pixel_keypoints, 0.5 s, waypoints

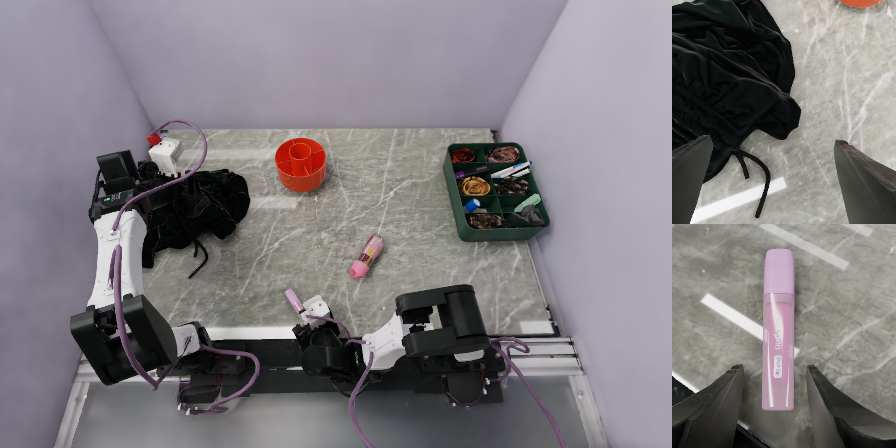R -73 240 939, -53 -49 69, 82 -49 29, 46. L -344 -66 886, 31 -33 89, 94 21 -25, 86. Camera 956, 2 -50 -86

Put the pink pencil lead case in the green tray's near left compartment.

R496697500467648507475640493 L316480499374464500335450499
